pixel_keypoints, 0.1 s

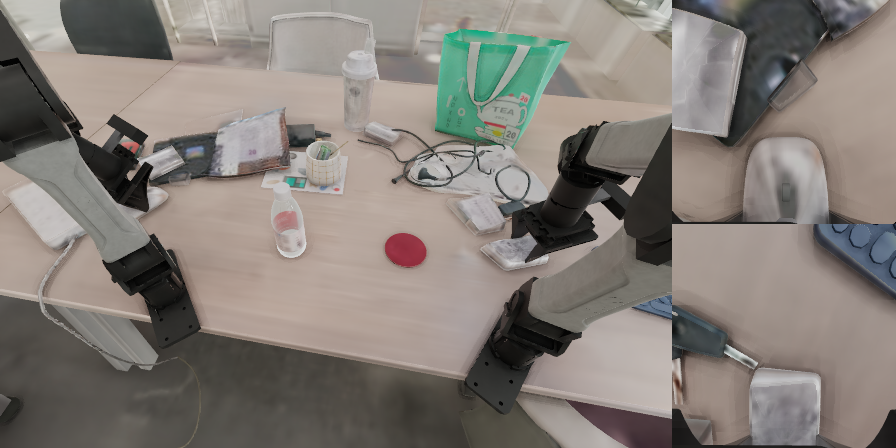R 376 49 631, 20 58 79, 21 76 -62, 46. L -463 -51 717, 27 30 92, 80 45 -39, 63. Camera 542, 0 -64 -77

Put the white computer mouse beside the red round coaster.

R717470438686517439705550442 L246411455311461460292441460
